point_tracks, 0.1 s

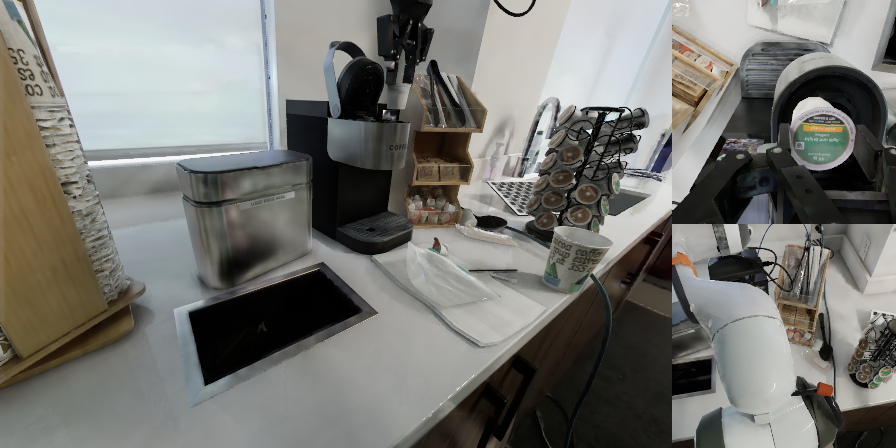R 125 -282 530, -6 89 45, -77 25 -59, 50. Camera 329, 4 -91 -42
0: (410.7, 3.3, 0.476)
1: (410.3, 81.3, 0.551)
2: (388.1, 79.2, 0.510)

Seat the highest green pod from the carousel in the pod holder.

0: (397.2, 10.5, 0.481)
1: (391.8, 86.5, 0.543)
2: (382.3, 85.5, 0.525)
